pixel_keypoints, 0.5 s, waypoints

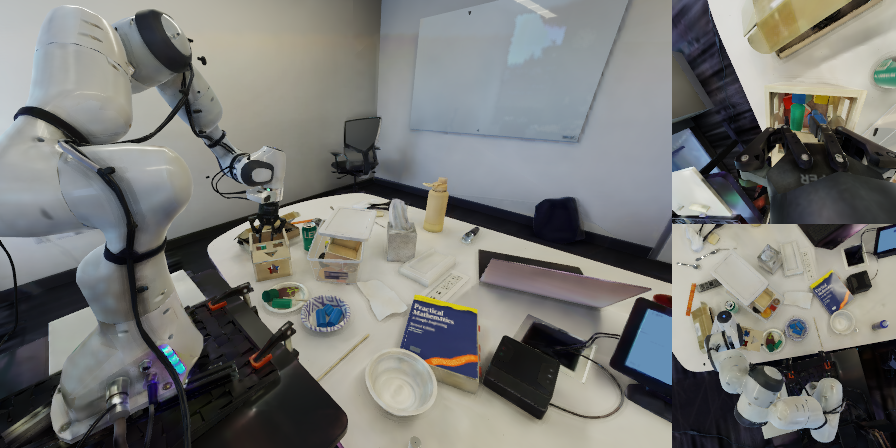R -268 60 1031, -19 91 37, 93 4 38, 40. Camera 631, -2 -90 -44

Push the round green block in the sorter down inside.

R433480504421523502440524506
